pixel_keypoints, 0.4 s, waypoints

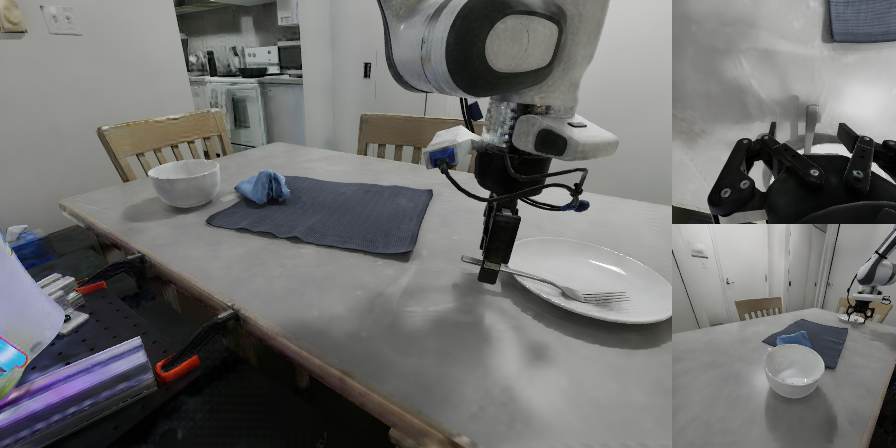R 212 57 468, -3 90 44, 39 -39 83, 85. Camera 299, -2 -89 -45

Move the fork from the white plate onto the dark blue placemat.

R672441503650573565650548456
